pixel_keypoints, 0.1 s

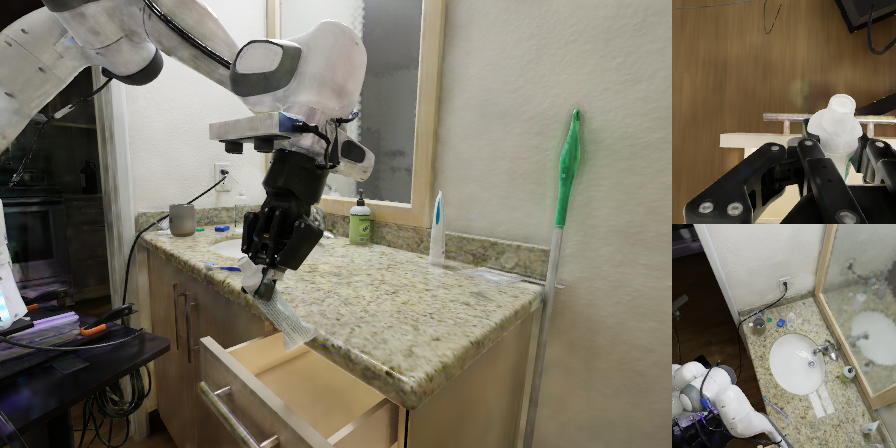R -93 75 396, -31 94 -15, -70 -11 71, 27. Camera 240, 2 -99 -16

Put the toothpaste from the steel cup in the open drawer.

R468516532443658551433650502
